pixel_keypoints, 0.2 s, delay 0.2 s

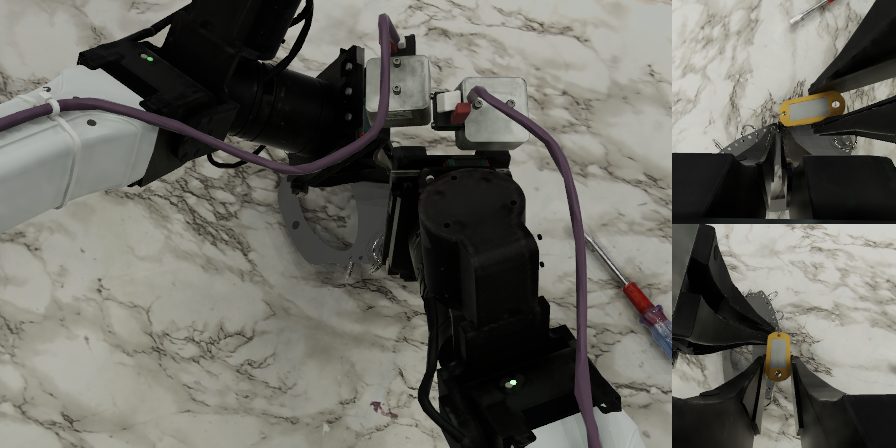R 65 -26 696, -10 -67 74, 99 -2 12, 20. L 44 -48 735, 86 21 47, -2 93 -38, 3. Camera 755, 0 -38 -92

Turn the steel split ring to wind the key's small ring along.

R610614498568444499594444495 L422355499553426500553396497
